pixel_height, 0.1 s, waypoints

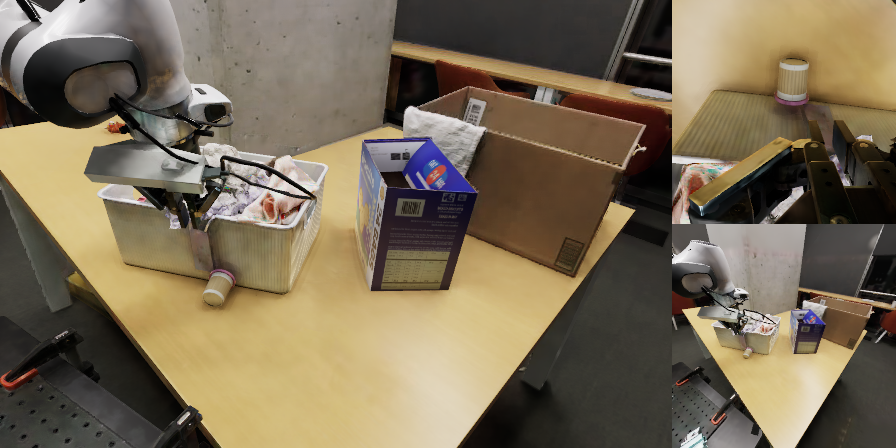R -209 350 566, 1 98 22, -100 0 6, 16. Camera 543, 3 52 85, 100 -6 0

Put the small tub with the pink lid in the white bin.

R199254127500500499554
